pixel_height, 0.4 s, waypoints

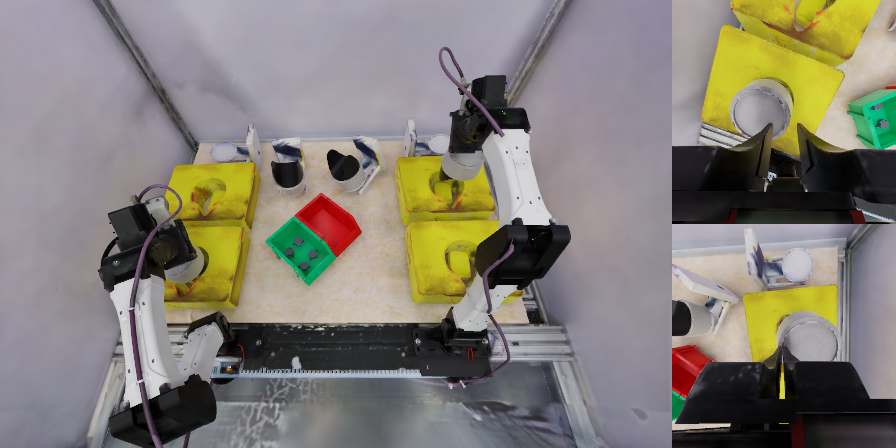R 300 593 568, 5 74 67, 100 0 -7, 3. L -407 665 301, -23 78 59, 93 0 37, 35. Camera 857, -3 87 49, 100 3 0

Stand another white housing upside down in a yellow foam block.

R450150246501500502497 L187251176504501502499
